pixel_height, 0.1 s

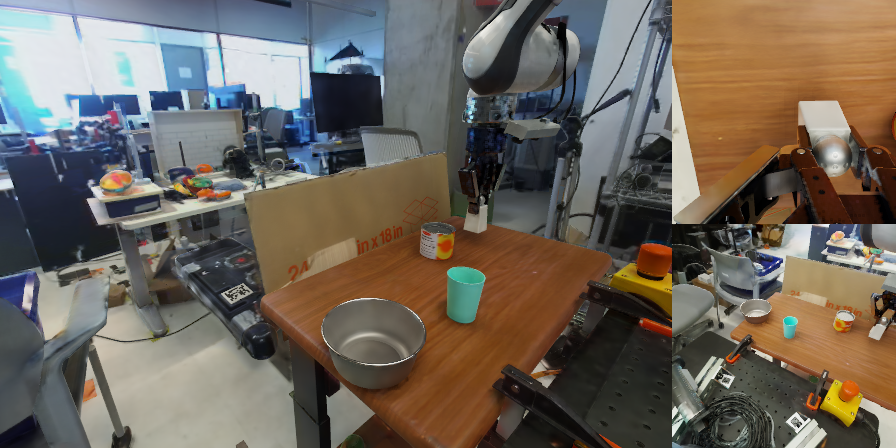R 299 211 664, 0 100 -3, -79 -2 -61, 30. Camera 291, -1 34 94, 100 2 0

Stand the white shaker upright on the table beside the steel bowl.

R474211067503499500471
